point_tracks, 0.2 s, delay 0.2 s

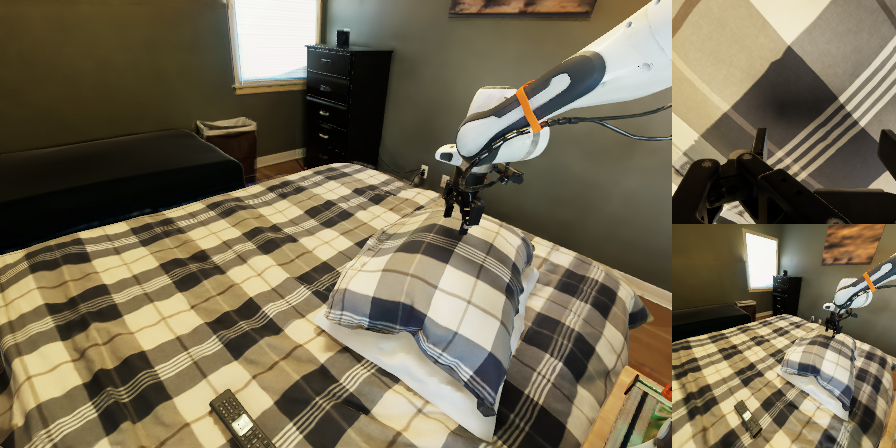R 316 3 870, -6 83 55, 19 55 -81, 81. Camera 768, 5 -85 -52
0: (467.0, 184.4, 0.805)
1: (445.8, 215.0, 0.912)
2: (464.4, 235.9, 0.829)

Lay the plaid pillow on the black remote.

0: (465.3, 181.9, 0.813)
1: (445.3, 213.6, 0.918)
2: (463.2, 233.3, 0.834)
